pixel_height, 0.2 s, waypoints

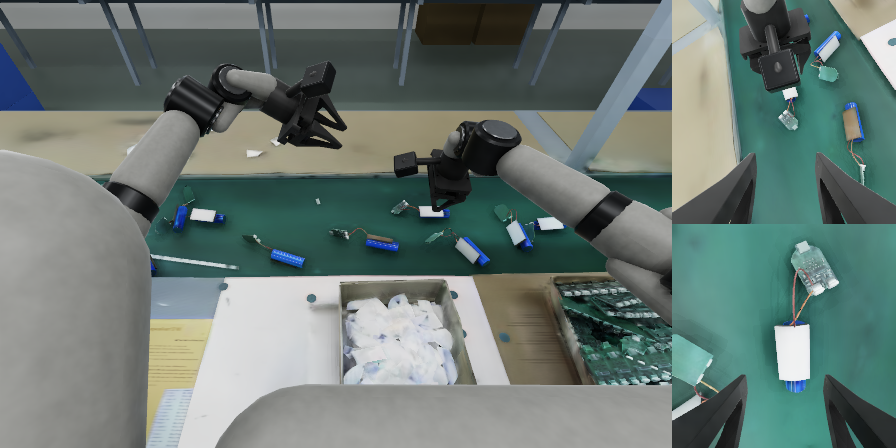R 214 465 531, -7 98 19, 7 -18 98, 48. L 4 307 518, 82 57 5, -22 40 -89, 36. Base. Camera 529, 0 71 70, 100 0 0

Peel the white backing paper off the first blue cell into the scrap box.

R436198064500500500502 L342137221498502499501 B500500500
